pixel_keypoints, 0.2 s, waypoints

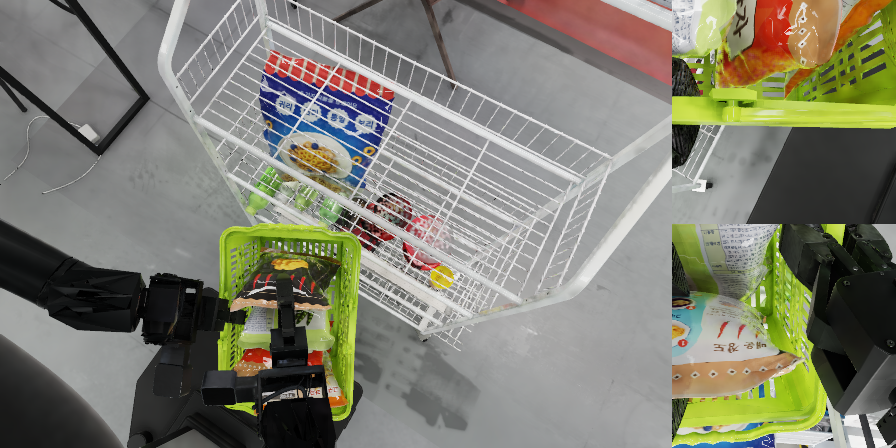R -96 117 789, -15 -61 77, 5 -79 -61, 64. L -198 185 866, 23 25 94, -96 -9 26, 7. Camera 749, 0 -28 -96

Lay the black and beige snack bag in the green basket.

R452677500448624508447564492 L371633500397637499406640501
